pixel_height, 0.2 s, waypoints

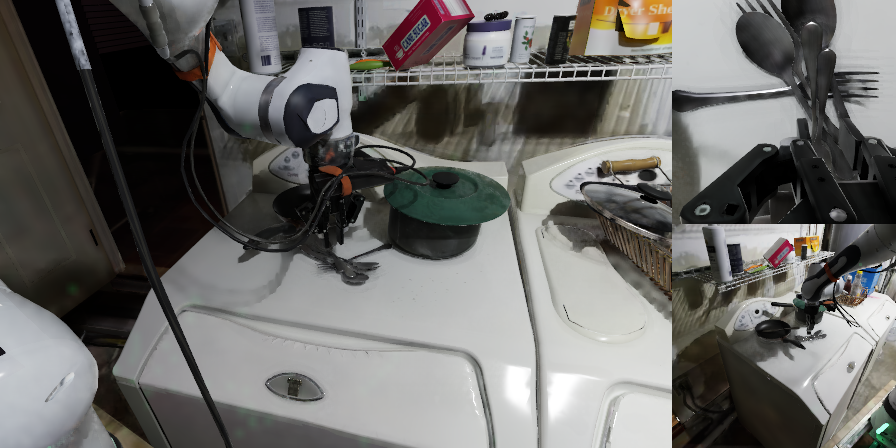R -32 407 621, -2 100 -1, -91 -2 -41, 28. Camera 456, -3 51 86, 100 6 0

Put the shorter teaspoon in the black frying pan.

R338242042502499498499
